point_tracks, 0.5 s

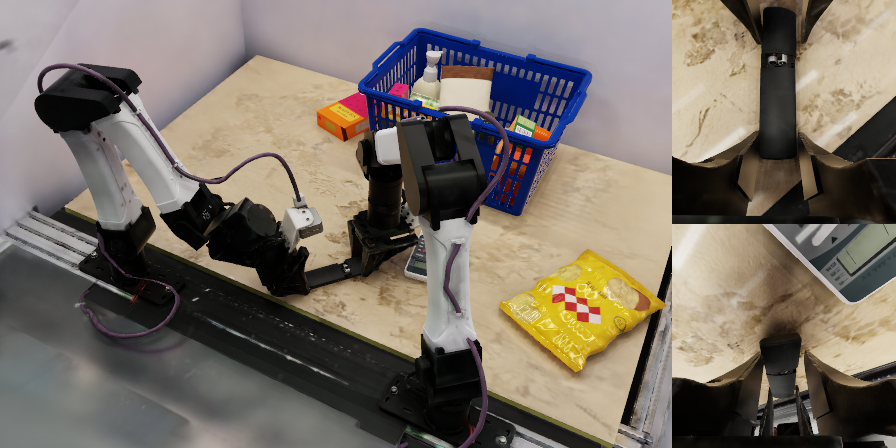R 51 69 1299, 0 76 65, 35 60 -72, 45. L -62 97 1269, 76 22 61, 37 64 -68, 38. Camera 950, 0 -74 -68
0: (365.5, 210.8, 1.222)
1: (357.3, 250.4, 1.323)
2: (370.9, 273.4, 1.276)
10: (245.0, 266.3, 1.195)
11: (306.9, 289.8, 1.249)
12: (296.0, 267.3, 1.289)

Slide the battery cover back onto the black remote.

0: (378.3, 200.3, 1.217)
1: (368.5, 239.5, 1.320)
2: (382.4, 262.7, 1.274)
10: (245.1, 266.3, 1.196)
11: (303.3, 282.2, 1.262)
12: (299.6, 274.5, 1.276)
